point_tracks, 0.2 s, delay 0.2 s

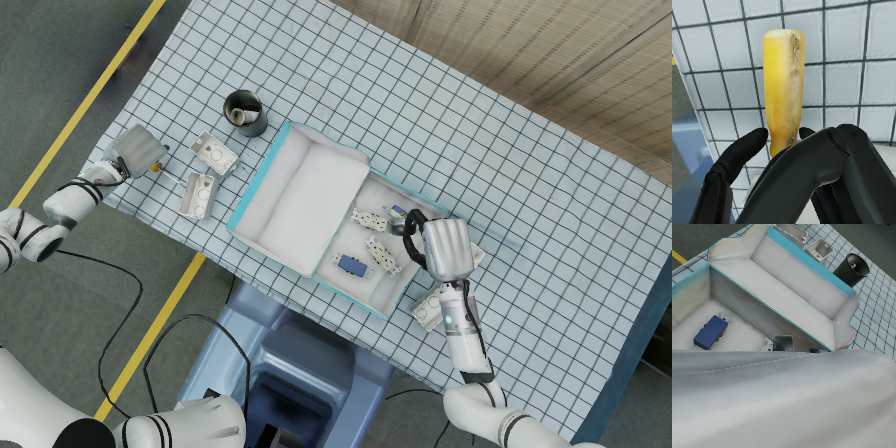R 134 11 706, -69 -23 68, 0 -95 -32, 17, tips -17 95 112, -35 112 137, -31 78 85, -43 79 67, -60 77 59. L -425 -142 851, -9 18 98, 59 -78 20, 26, tips 9 93 117, 31 116 143, 30 81 88, 41 81 70, 55 84 57. Camera 905, 0 -6 -100
0: (465.7, 247.1, 0.624)
1: (406.2, 239.2, 0.712)
2: (407.4, 220.6, 0.700)
3: (-0.017, 0.095, 0.112)
4: (-0.035, 0.112, 0.137)
5: (-0.031, 0.078, 0.085)
6: (-0.043, 0.079, 0.067)
7: (-0.060, 0.077, 0.059)
10: (126.3, 141.0, 0.734)
11: (157.3, 154.7, 0.856)
12: (143.5, 169.5, 0.847)
13: (0.009, 0.093, 0.117)
14: (0.031, 0.116, 0.143)
15: (0.030, 0.081, 0.088)
16: (0.041, 0.081, 0.070)
17: (0.055, 0.084, 0.057)

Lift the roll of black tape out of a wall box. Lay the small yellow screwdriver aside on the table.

0: (419.2, 224.9, 0.626)
1: (357.9, 222.4, 0.694)
2: (355.5, 213.8, 0.683)
10: (136.5, 146.8, 0.774)
11: (161.5, 162.3, 0.894)
12: (155.8, 168.6, 0.890)
